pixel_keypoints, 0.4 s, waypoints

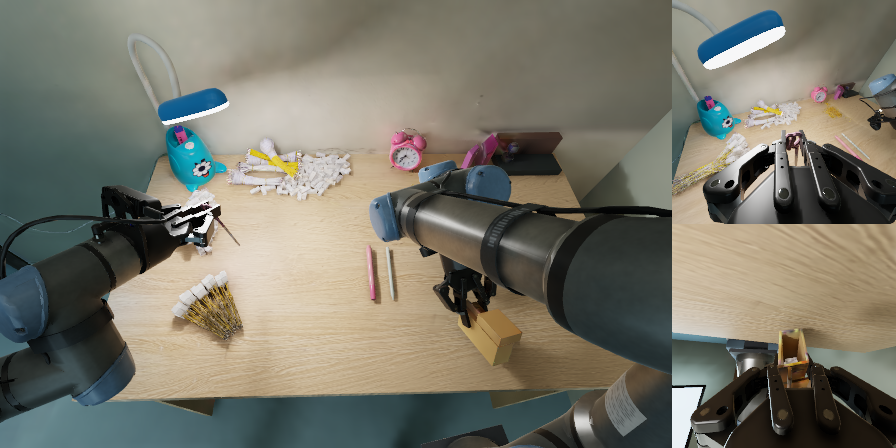R 285 191 716, 28 95 11, 93 -30 21, 39. L -233 -26 644, 42 -40 81, 90 30 -31, 22. Camera 775, 1 -54 -84

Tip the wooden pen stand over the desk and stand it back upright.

R615557547634642506642637495 L320521499378481505369477495
